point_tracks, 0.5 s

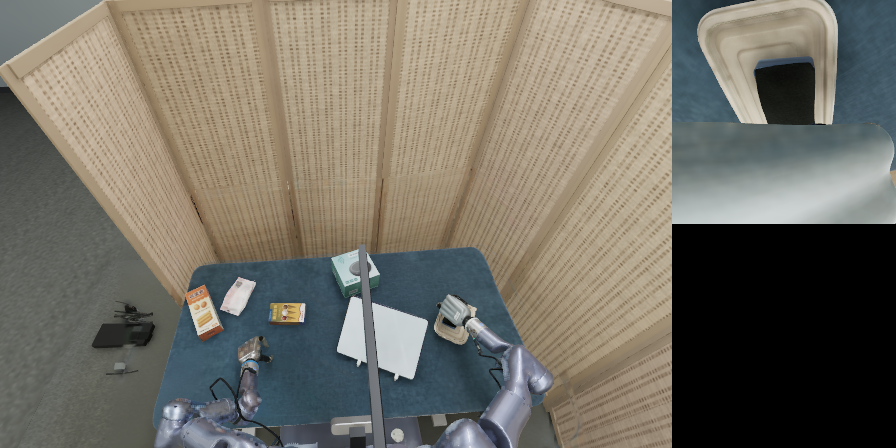R 461 334 1256, 32 43 84, -76 -41 50, 85, tips -30 79 132, -40 152 139, -45 75 100, -54 73 77, -71 74 70. L -255 485 1242, 58 32 74, -48 -60 64, 38, tips -2 93 119, 15 125 148, 22 79 88, 35 79 70, 53 83 64. Camera 1276, -3 -68 -74
0: (455.5, 304.0, 1.155)
1: (469.0, 318.6, 1.230)
2: (443.1, 303.7, 1.282)
3: (-0.030, 0.079, 0.132)
4: (-0.040, 0.152, 0.139)
5: (-0.045, 0.075, 0.100)
6: (-0.054, 0.073, 0.077)
7: (-0.071, 0.074, 0.070)
10: (243.9, 350.4, 1.153)
11: (266.3, 345.3, 1.261)
12: (271.6, 358.1, 1.224)
13: (-0.002, 0.093, 0.119)
14: (0.015, 0.125, 0.148)
15: (0.022, 0.079, 0.088)
16: (0.035, 0.079, 0.070)
17: (0.053, 0.083, 0.064)

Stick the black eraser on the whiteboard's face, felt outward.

0: (454.7, 305.8, 1.165)
1: (466.7, 319.6, 1.243)
2: (443.2, 305.9, 1.291)
3: (-0.030, 0.080, 0.131)
4: (-0.041, 0.151, 0.139)
10: (244.0, 350.3, 1.153)
11: (266.5, 345.4, 1.260)
12: (271.6, 357.8, 1.224)
